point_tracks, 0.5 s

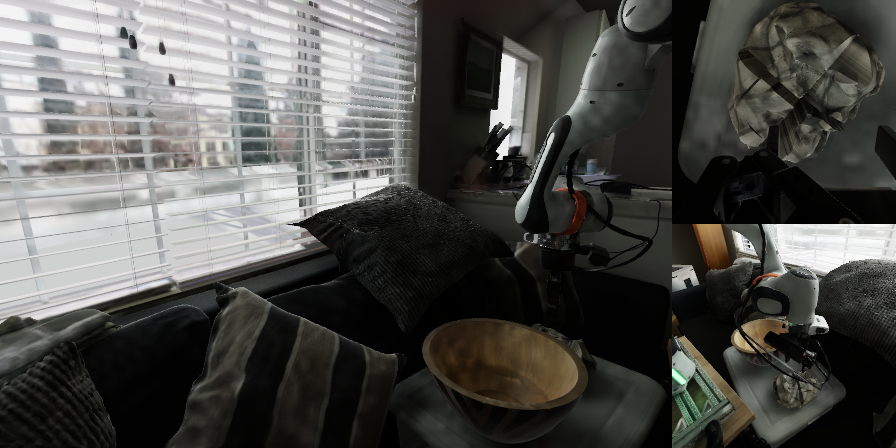R 569 227 857, 1 99 14, -60 12 -79, 72. Camera 732, -3 -98 -21
0: (556.8, 266.0, 0.840)
1: (554.1, 305.0, 0.894)
2: (551.4, 316.4, 0.821)

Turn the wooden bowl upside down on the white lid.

0: (531.8, 244.3, 0.836)
1: (530.4, 289.3, 0.877)
2: (524.6, 293.2, 0.791)
